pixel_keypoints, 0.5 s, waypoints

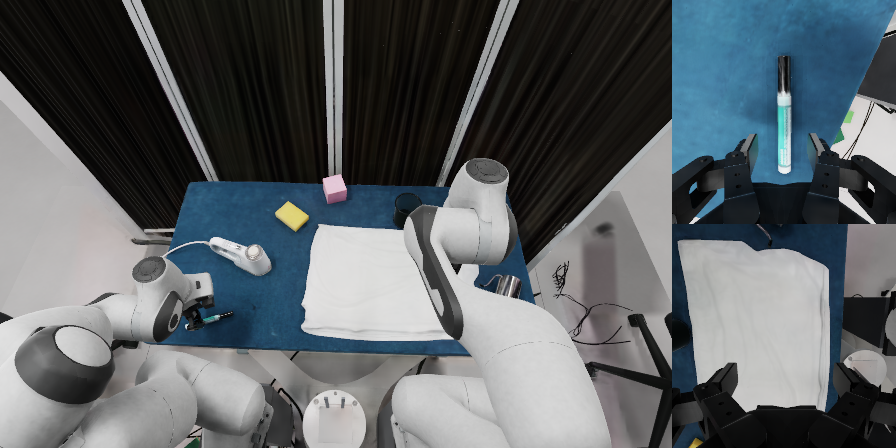R 259 78 924, 2 52 86, -5 86 -52, 85. L -394 260 1103, 2 50 87, 31 82 -48, 45. Camera 1147, -1 -52 -85

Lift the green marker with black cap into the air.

L354623540369660534366626537
